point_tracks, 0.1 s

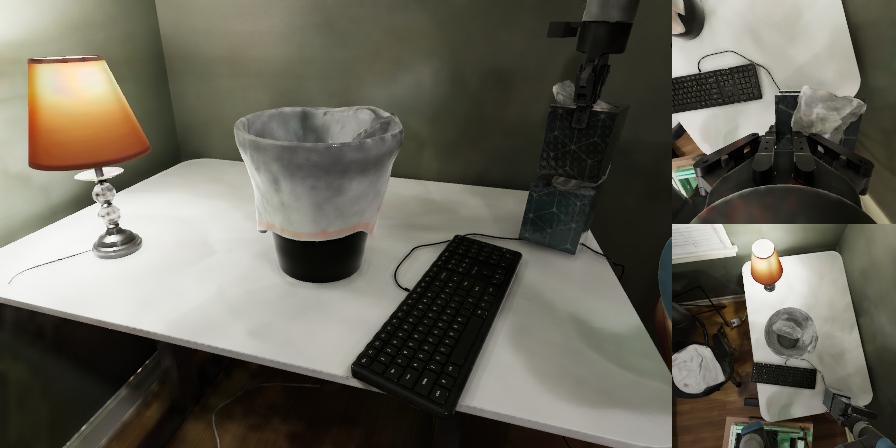R 454 -199 761, 0 90 44, 67 -33 67, 17. Camera 433, 0 -90 -44
0: (601.1, 44.7, 0.709)
1: (580.1, 117.2, 0.749)
2: (585.3, 114.2, 0.774)

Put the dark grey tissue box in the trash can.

0: (601.6, 42.8, 0.707)
1: (581.6, 114.8, 0.753)
2: (584.5, 113.2, 0.767)
